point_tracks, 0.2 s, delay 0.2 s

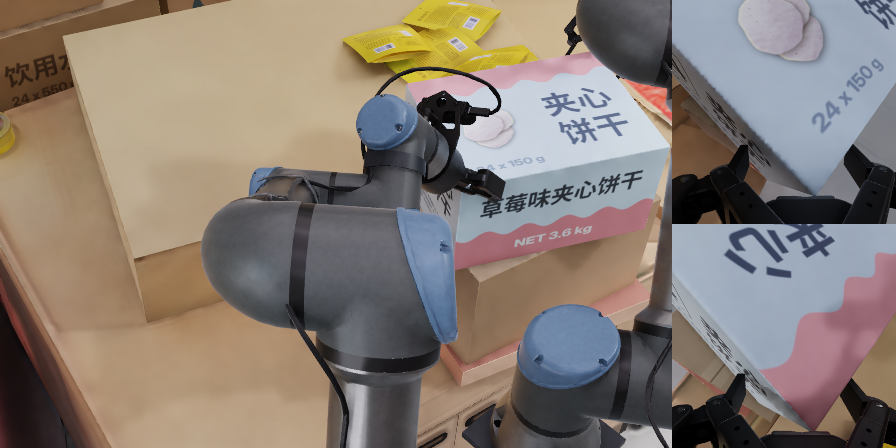R 435 -257 1749, -49 80 34, -83 -55 10, 87. L 204 -47 1542, 47 27 84, 84 15 -52, 88. Camera 1311, 0 -70 -71
0: (625.5, 17.0, 1.709)
1: (611.3, 93.3, 1.744)
2: (559.0, 60.5, 1.755)
10: (439.1, 168.6, 1.441)
11: (501.1, 198.3, 1.514)
12: (437.5, 188.7, 1.570)

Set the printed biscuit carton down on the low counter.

0: (624.3, 17.4, 1.705)
1: (610.0, 93.9, 1.741)
2: (557.6, 61.0, 1.752)
10: (441.6, 166.9, 1.443)
11: (503.4, 196.8, 1.516)
12: (439.8, 187.1, 1.572)
